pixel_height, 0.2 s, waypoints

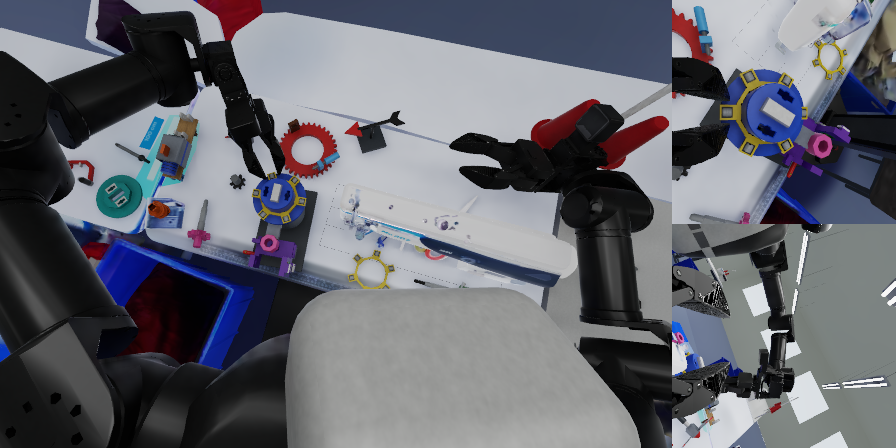R 210 523 225, -97 -25 1, -9 38 92, 53. L -149 706 266, 17 86 -47, -94 0 -33, 26. Camera 863, 0 98 20, 100 0 0

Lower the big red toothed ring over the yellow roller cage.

R459157340499500501501 L270172160499499500502
